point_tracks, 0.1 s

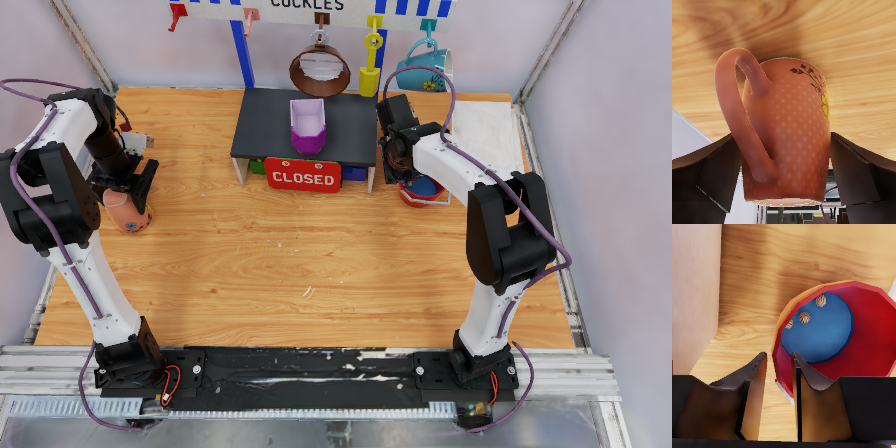R 147 -107 937, 8 -4 100, 99 -15 -8, 22. L -468 -44 908, -3 55 83, 99 15 -6, 76. Camera 855, 2 -46 -89
0: (405.0, 172.8, 0.818)
1: (391.2, 178.6, 0.939)
2: (409.4, 175.7, 0.935)
10: (101.1, 168.3, 0.808)
11: (145.8, 207.5, 0.905)
12: (104.7, 201.0, 0.911)

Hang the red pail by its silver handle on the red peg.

0: (405.4, 172.6, 0.823)
1: (390.0, 177.7, 0.944)
2: (408.1, 174.6, 0.942)
10: (98.5, 165.7, 0.798)
11: (139.9, 205.2, 0.896)
12: (106.2, 199.9, 0.900)
